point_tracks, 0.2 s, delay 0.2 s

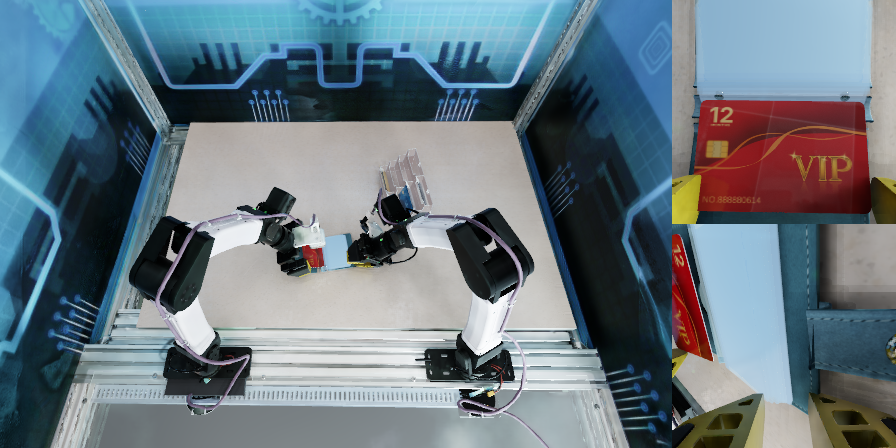R 47 101 1018, -67 43 61, 73 29 62, 22. L -85 79 1025, 47 38 80, 14 86 -49, 84. Camera 953, -1 -50 -87
0: (387.3, 244.2, 0.945)
1: (347.8, 260.0, 1.005)
2: (358.9, 263.6, 1.031)
10: (278.4, 237.6, 0.929)
11: (306.6, 271.1, 0.999)
12: (302.6, 236.4, 1.051)

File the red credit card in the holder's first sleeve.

0: (387.3, 244.2, 0.945)
1: (347.9, 260.1, 1.005)
2: (358.9, 263.5, 1.030)
10: (278.9, 238.0, 0.931)
11: (306.8, 269.7, 1.003)
12: (303.3, 238.7, 1.050)
